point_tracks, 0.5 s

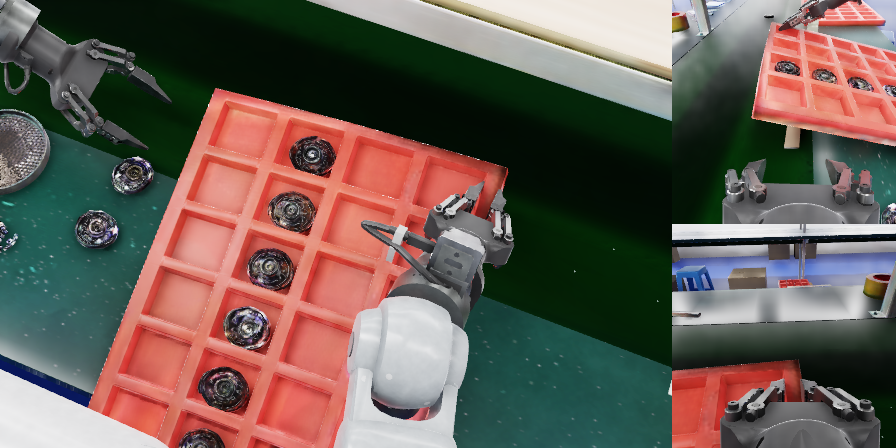R 174 -38 995, 36 -50 79, 91 38 -18, 19. L -222 -124 1070, 78 49 39, -33 85 -42, 70. Camera 984, 0 -45 -90
0: (463.9, 245.2, 0.900)
1: (473.7, 183.9, 0.999)
2: (506.3, 196.8, 0.992)
10: (63.8, 65.9, 1.024)
11: (137.1, 151.8, 1.051)
12: (168.0, 92.5, 1.089)

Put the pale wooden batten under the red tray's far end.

0: (465.9, 242.0, 0.942)
1: (479.4, 198.0, 1.047)
2: (495.2, 204.4, 1.043)
10: (63.7, 65.8, 1.023)
11: (137.0, 151.7, 1.051)
12: (167.8, 92.3, 1.089)
